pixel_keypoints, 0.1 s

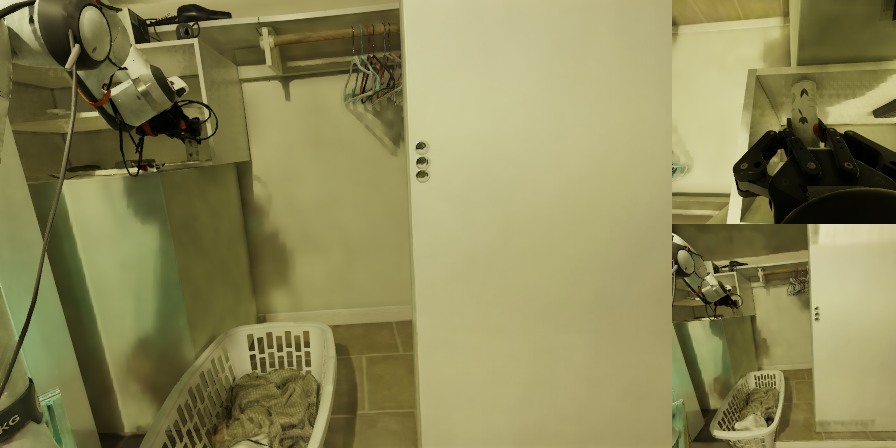R -479 -277 1129, 13 42 90, -99 6 12, 41. Camera 833, -9 -97 -22

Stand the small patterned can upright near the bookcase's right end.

R336342510359379511354380507
